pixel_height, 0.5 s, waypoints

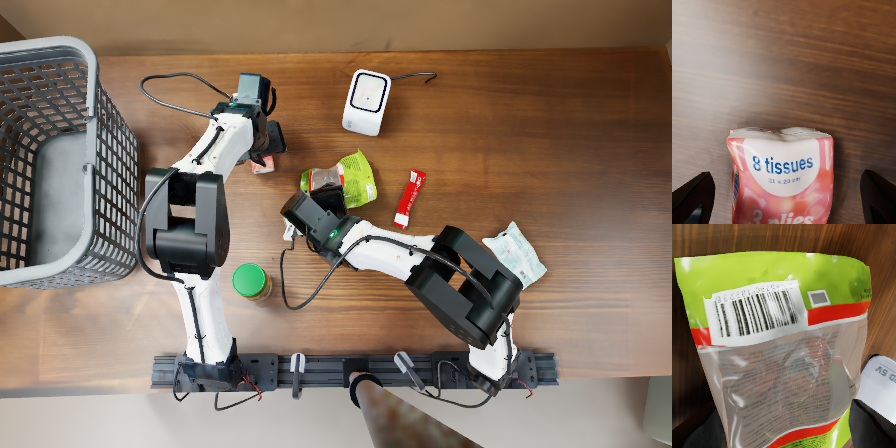R -10 857 328, 2 71 70, -23 -68 70, 65. L -176 864 453, -6 95 29, 97 -1 25, 72. Camera 893, 0 95 30, 100 0 0

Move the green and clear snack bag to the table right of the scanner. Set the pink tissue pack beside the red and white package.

R335199031498501501499 L262156012496499500499
